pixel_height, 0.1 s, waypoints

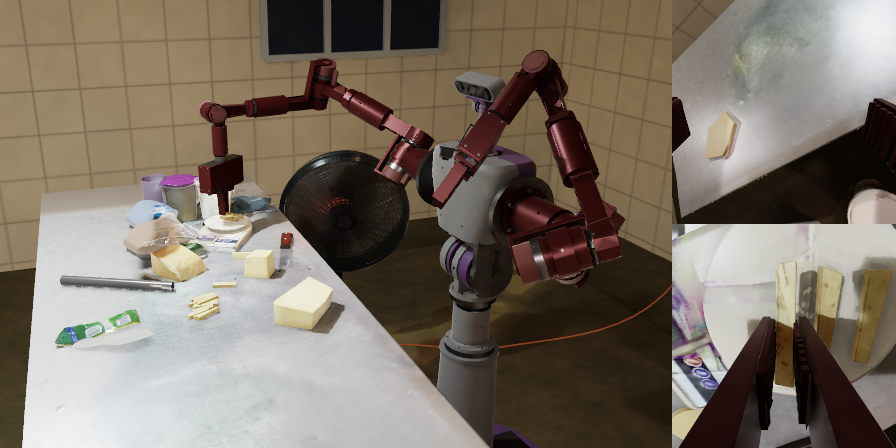R -345 711 2071, 0 100 0, 48 0 88, 8. L 189 395 1223, -59 76 -28, 12 42 90, 92. Base. Camera 789, 0 34 94, 100 0 0

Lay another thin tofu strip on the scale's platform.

R224213070500500500498 L441198393500500500500 B500500500
